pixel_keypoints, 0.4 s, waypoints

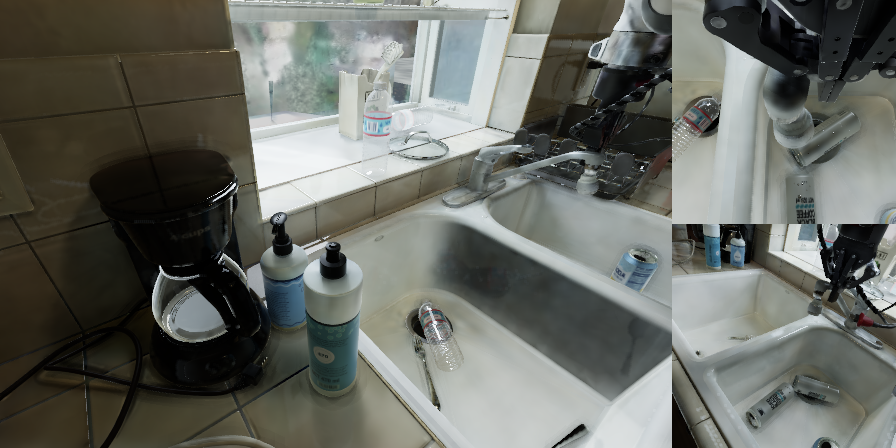R 496 -126 637, -1 84 54, 80 -32 51, 0. Camera 399, 1 -84 -54

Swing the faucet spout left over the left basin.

R744310431713414435720410441
